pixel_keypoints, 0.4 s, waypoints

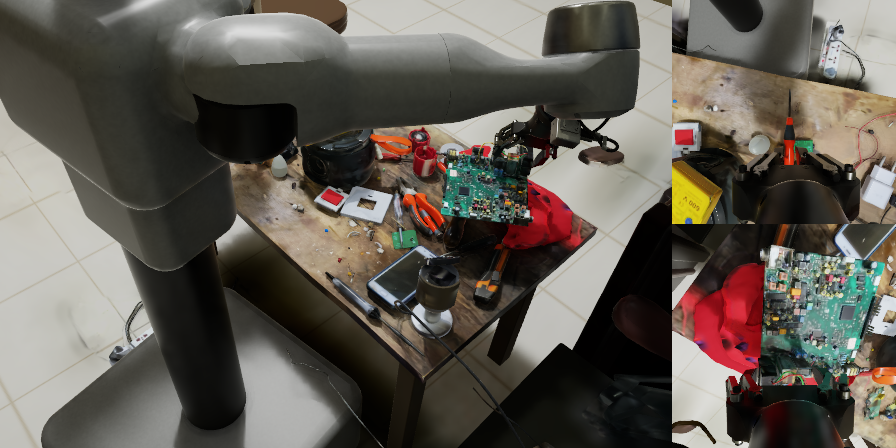R 346 -121 1230, -15 40 91, -98 -19 -7, 74. L -181 -190 1360, 9 78 62, -81 -31 50, 15. Camera 947, 0 -68 -73

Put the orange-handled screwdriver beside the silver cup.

R702360500688412499662404501 L403289568409359563415361568
